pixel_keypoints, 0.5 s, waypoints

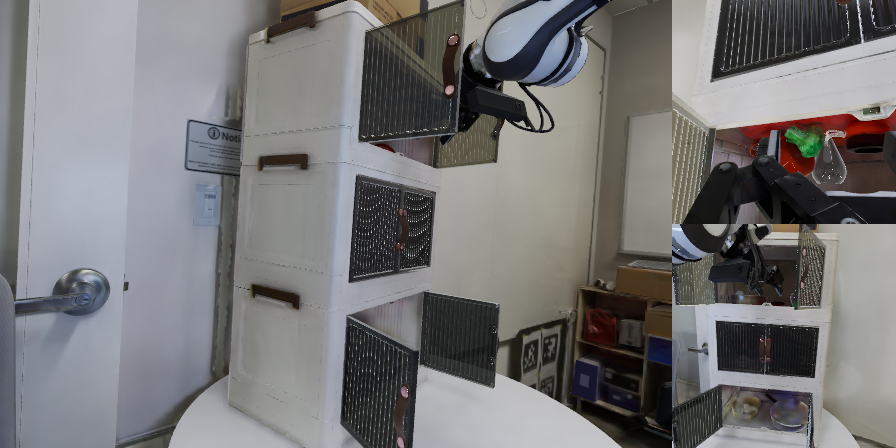R 211 -193 838, -38 59 71, -89 -4 -45, 75. Camera 440, 6 -100 -2

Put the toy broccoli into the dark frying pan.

R601328607584386600553373598
